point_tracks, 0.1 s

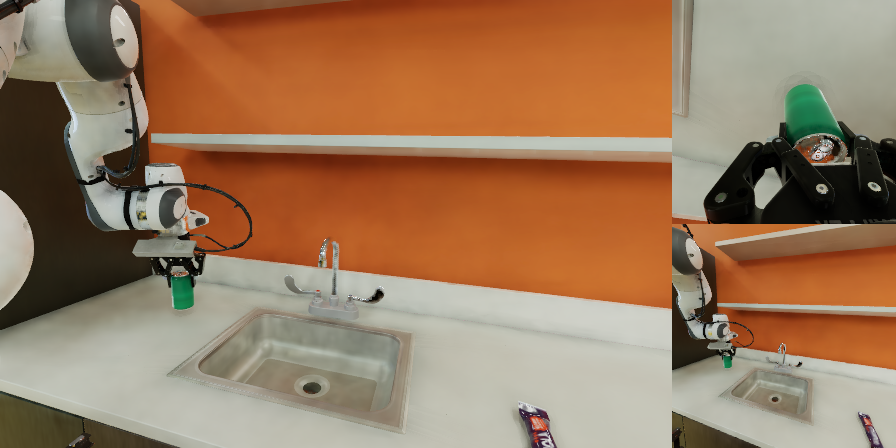R -435 169 929, -7 90 43, -99 -2 -13, 58. Camera 538, 3 -99 -16
0: (176.5, 246.6, 0.877)
1: (196.8, 283.5, 0.934)
2: (167.7, 283.7, 0.924)

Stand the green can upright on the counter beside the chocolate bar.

0: (176.1, 235.2, 0.861)
1: (189.4, 273.8, 0.913)
2: (174.7, 273.9, 0.908)
